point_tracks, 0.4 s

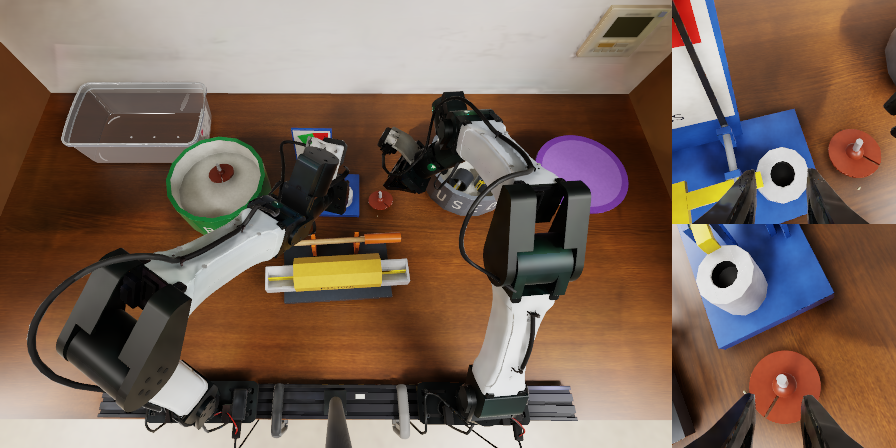R 122 -95 799, -58 26 77, 41 -72 55, 25. L -3 -90 742, 31 -38 87, 94 24 -23, 26. Camera 785, 0 -39 -92
0: (433.8, 159.1, 0.706)
1: (387.9, 187.7, 0.786)
2: (394.5, 174.4, 0.811)
10: (313.6, 198.5, 0.637)
11: (345.3, 182.4, 0.737)
12: (324.2, 177.7, 0.747)

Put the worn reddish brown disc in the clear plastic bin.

0: (449.3, 158.6, 0.659)
1: (395.0, 180.9, 0.747)
2: (418.4, 165.7, 0.781)
10: (348.2, 206.8, 0.663)
11: (374.1, 194.5, 0.765)
12: (353.2, 191.3, 0.777)
